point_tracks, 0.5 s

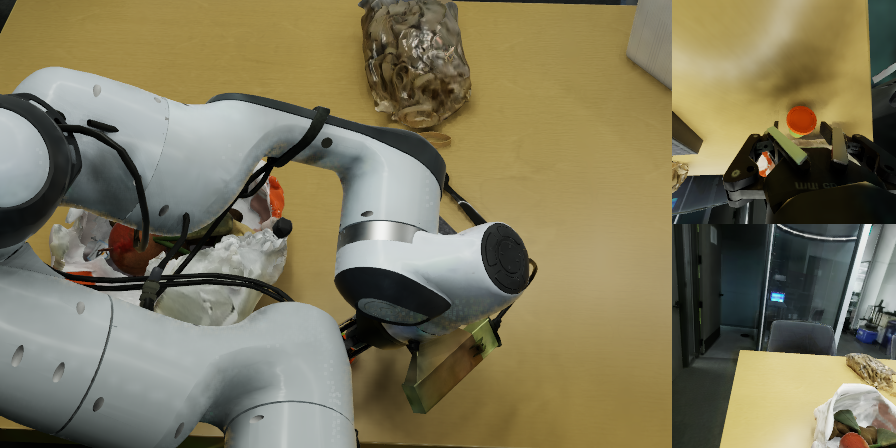R -1 145 1143, -47 34 81, -68 45 -58, 75. Camera 967, 0 -68 -73
0: (385.8, 317.2, 1.045)
1: (360.8, 322.2, 1.170)
2: (308.9, 362.7, 1.115)

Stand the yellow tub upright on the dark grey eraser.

0: (388.7, 321.5, 1.044)
1: (365.7, 327.6, 1.169)
2: (312.9, 368.0, 1.115)
